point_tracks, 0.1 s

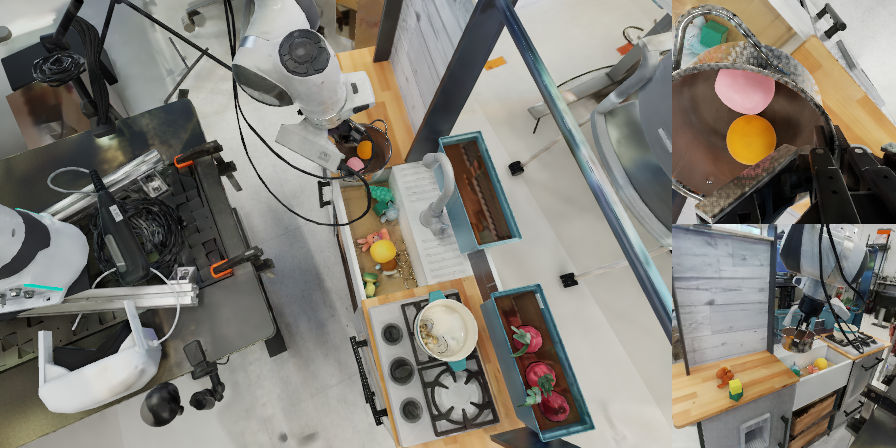R 9 -194 846, 18 13 98, -85 -47 22, 7. Camera 883, 0 -32 -95
0: (329.7, 117.5, 0.729)
1: (344.9, 141.6, 0.843)
2: (334.9, 136.7, 0.849)

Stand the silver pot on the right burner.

0: (337.1, 128.7, 0.706)
1: (351.0, 150.7, 0.821)
2: (343.2, 147.0, 0.825)
